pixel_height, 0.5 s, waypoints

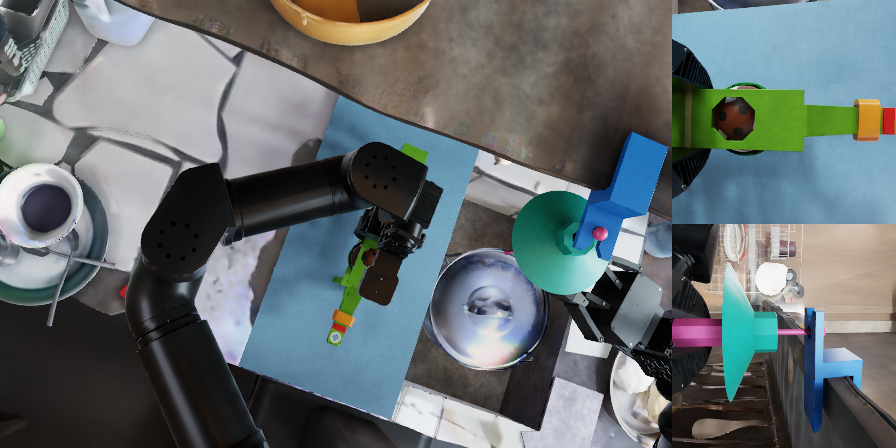R 314 645 64, -80 -25 55, 56 1 83, 22. L 200 1052 115, -2 100 -3, -92 0 39, 45. Camera 1380, 12 98 13, 99 -12 0

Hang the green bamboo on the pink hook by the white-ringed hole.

R550249735500500499478 L380238341499500500455
